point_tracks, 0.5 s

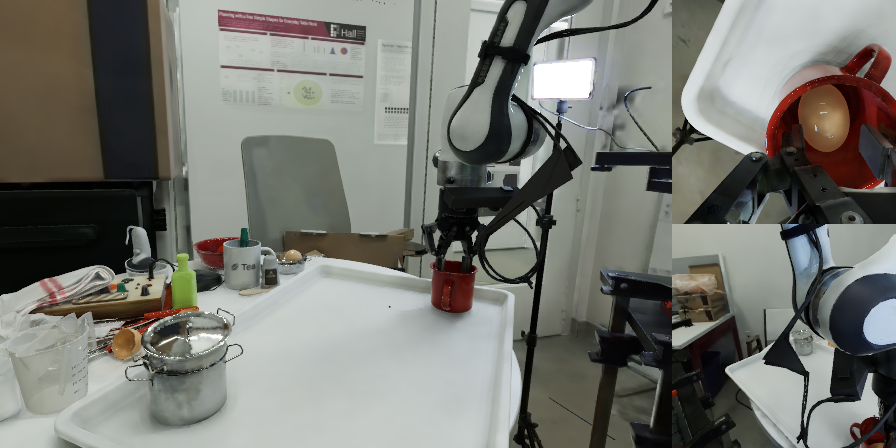R 231 92 801, -2 98 21, -99 1 -12, 46. Camera 323, 1 -98 -20
0: (457.9, 210.8, 0.776)
1: (468.7, 270.2, 0.805)
2: (436.8, 270.8, 0.797)

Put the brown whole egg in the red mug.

0: (468.2, 157.7, 0.742)
1: (489.9, 221.7, 0.772)
2: (436.4, 222.3, 0.759)
